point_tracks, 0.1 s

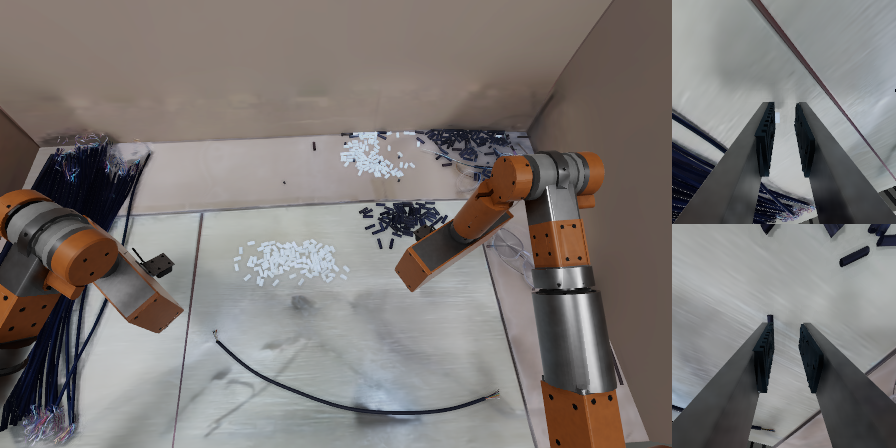R 162 80 610, -5 44 90, 83 -48 28, 20. L -290 119 565, -6 44 90, 75 61 -25, 16. Camera 615, 5 -43 -90
0: (452.3, 243.0, 0.502)
1: (419.7, 275.5, 0.604)
2: (437.1, 263.6, 0.616)
10: (120.6, 274.8, 0.457)
11: (164.4, 304.8, 0.560)
12: (150.7, 290.3, 0.569)

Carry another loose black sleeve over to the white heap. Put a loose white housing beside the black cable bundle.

0: (458.0, 236.9, 0.504)
1: (424.3, 270.2, 0.606)
2: (441.7, 258.5, 0.617)
10: (130.0, 271.7, 0.458)
11: (172.1, 301.9, 0.561)
12: (158.7, 287.7, 0.570)
